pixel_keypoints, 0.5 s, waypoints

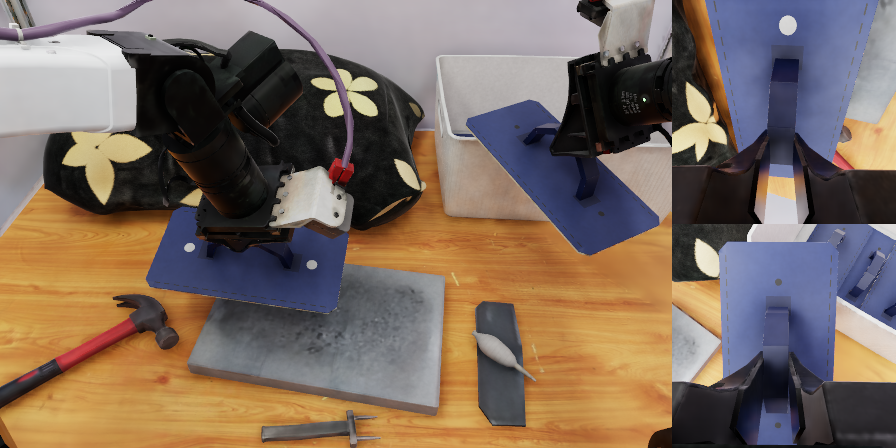R 268 -97 586, -34 -7 94, 90 -32 30, 20. L -108 16 593, 23 51 83, -15 86 -49, 20. Camera 549, -2 -75 -67

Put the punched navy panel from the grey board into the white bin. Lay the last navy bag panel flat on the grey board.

R790257609722267603737265585 L435440548460564517463545507
